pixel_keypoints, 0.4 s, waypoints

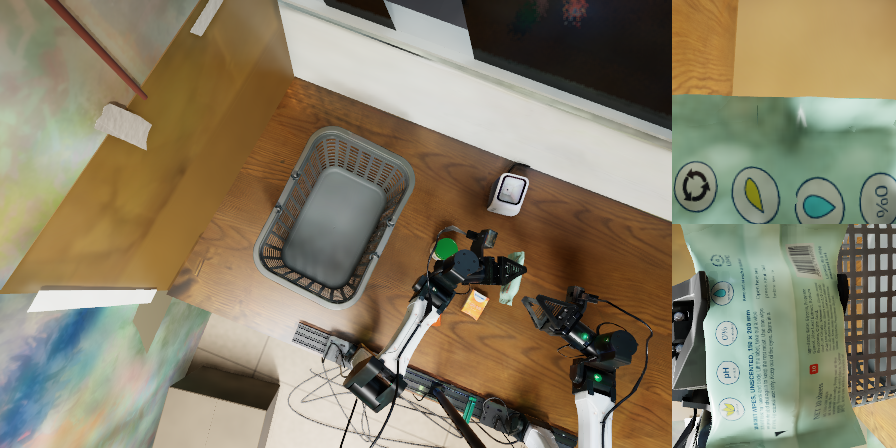R 480 187 1058, -75 -63 21, 10 21 97, 96. L 432 114 1071, 98 -1 19, 19 -10 -98, 66. Camera 1390, 0 -14 -99

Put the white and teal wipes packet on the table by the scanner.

R744668490712616482693617491 L634575495689576493672576485
